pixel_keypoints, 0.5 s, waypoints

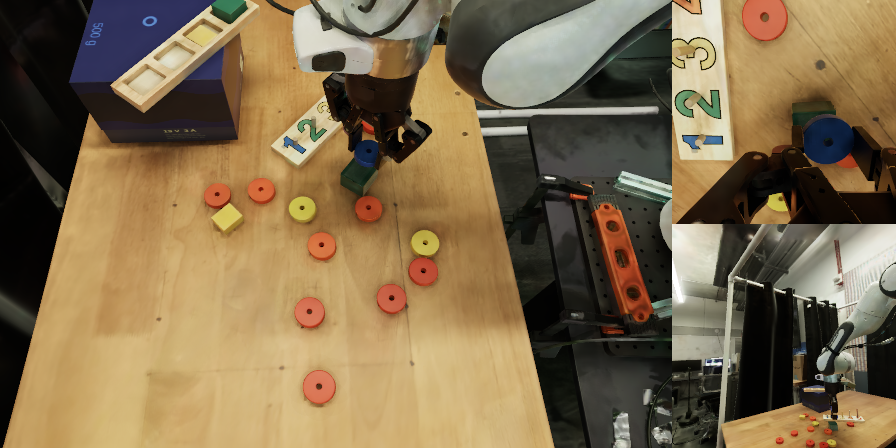R 42 -95 595, -3 44 90, 77 58 -26, 36. Camera 554, 0 -45 -89

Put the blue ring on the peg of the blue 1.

R450249560454346540464358556
